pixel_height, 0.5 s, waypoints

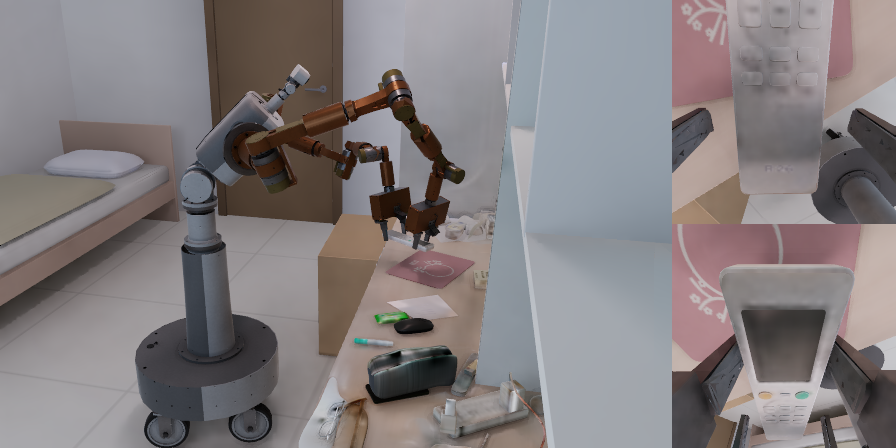R 281 757 1888, -14 98 16, -73 1 -68, 46. L 203 756 1972, 14 98 -16, -73 -1 -68, 84. Base. Camera 861, 0 34 94, 100 0 0

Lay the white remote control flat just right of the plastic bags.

R421243104500499500489 L395234105500500500490 B500500500
